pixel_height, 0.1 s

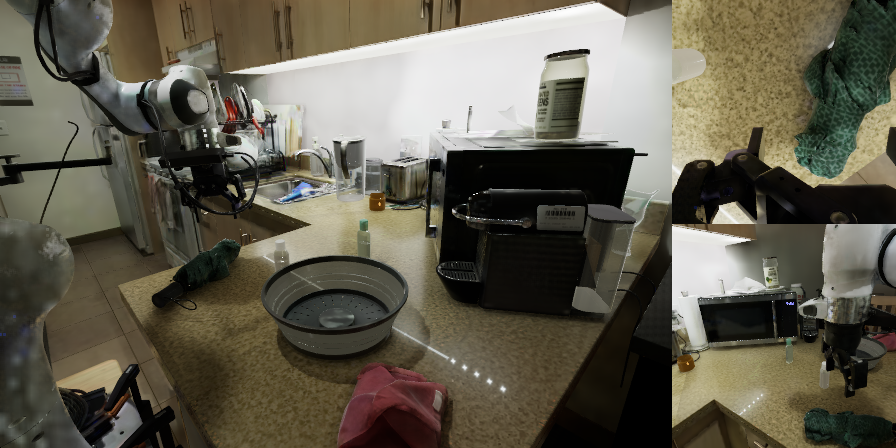R -298 261 804, 8 100 -6, -100 8 2, 89. Camera 400, -1 33 94, 100 4 0

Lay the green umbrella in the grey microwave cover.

R216223126502513504500
